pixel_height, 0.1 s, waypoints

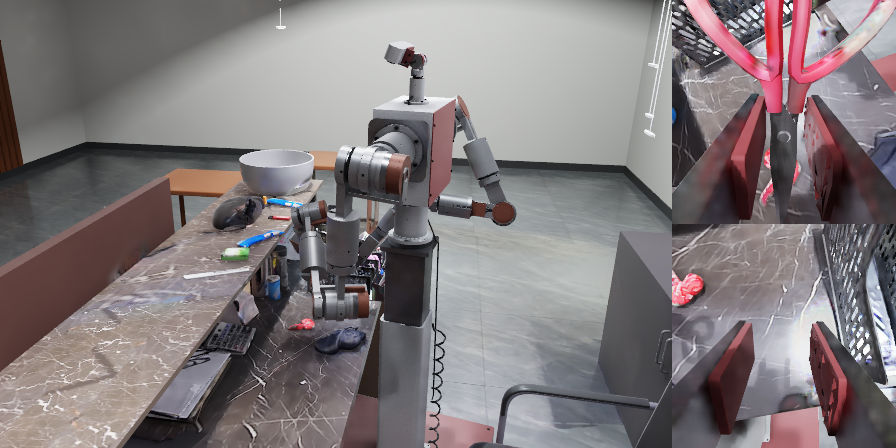R 73 858 1934, -52 84 16, 37 4 93, 28. L -43 825 1819, 25 80 54, 76 19 -63, 18. Camera 1043, 0 34 94, 100 0 0

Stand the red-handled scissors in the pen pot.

R351260204477492494501 L324269218500500500487
